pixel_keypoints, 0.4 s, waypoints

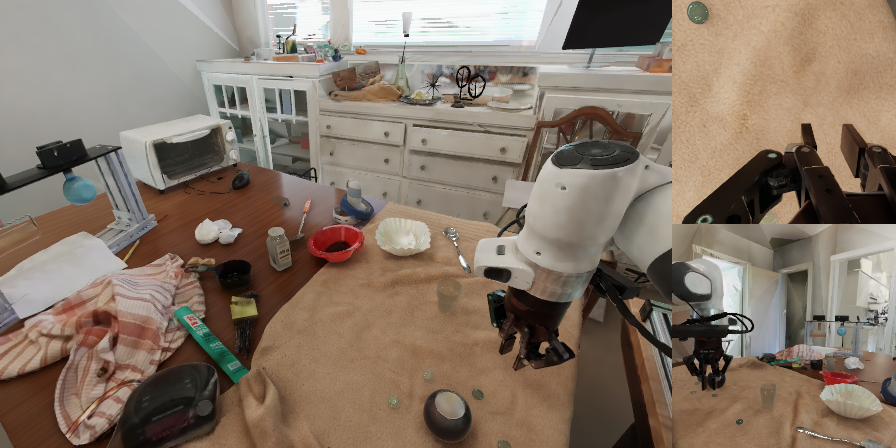R 284 211 523, 6 82 57, 35 51 -78, 26. Camera 529, -3 -85 -52

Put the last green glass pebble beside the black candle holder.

R692568623661630603684661602
